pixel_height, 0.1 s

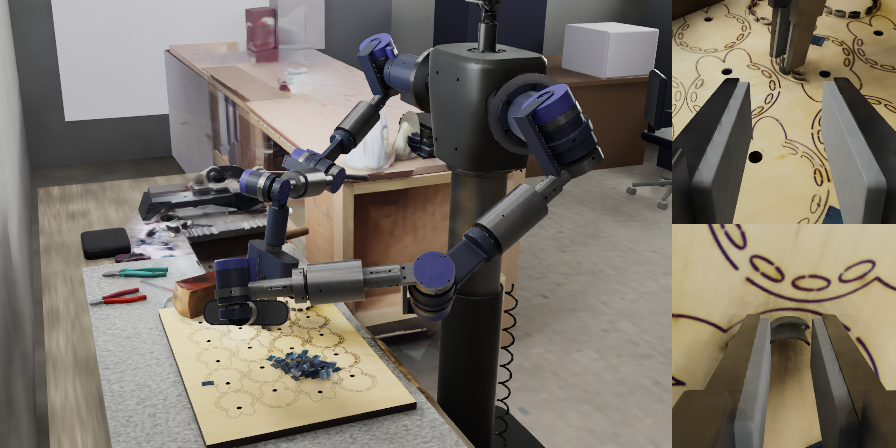R -165 847 1677, -14 99 -7, -62 -4 79, 13. L -169 754 1523, 1 44 90, 100 0 -1, 22. Camera 889, 0 34 94, 100 0 0

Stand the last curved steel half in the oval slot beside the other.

R265319042500500500514 L255313135500500500499
